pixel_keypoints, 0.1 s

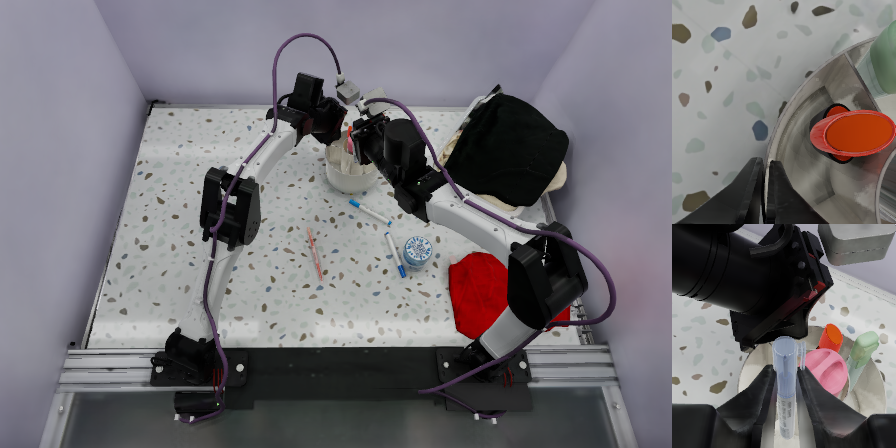R 43 -198 897, -46 -69 56, 88 -45 17, 11. L 4 -237 1090, 58 -16 80, 65 68 -34, 3. Camera 945, 3 -47 -88

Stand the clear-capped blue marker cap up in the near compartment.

R548418521514368514523363513 L472364501502368502499363500
